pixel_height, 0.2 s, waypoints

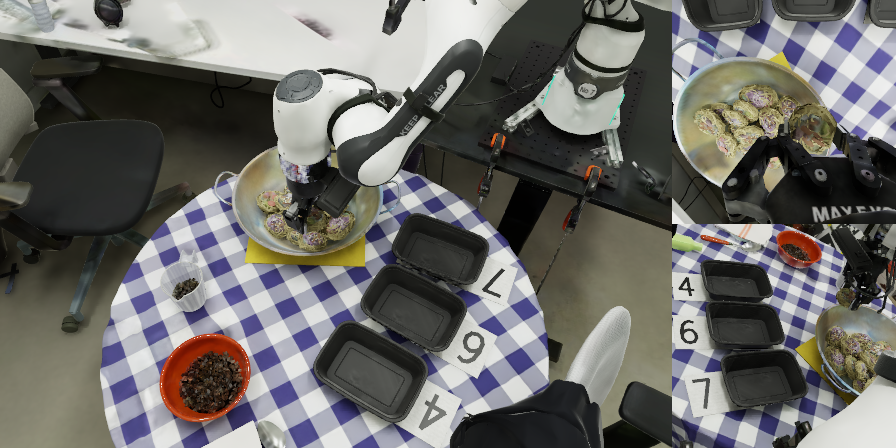R -53 803 614, 0 100 5, -52 4 -85, 56. Camera 958, 0 80 60, 100 0 0

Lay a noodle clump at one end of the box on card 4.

R323231160501500500461
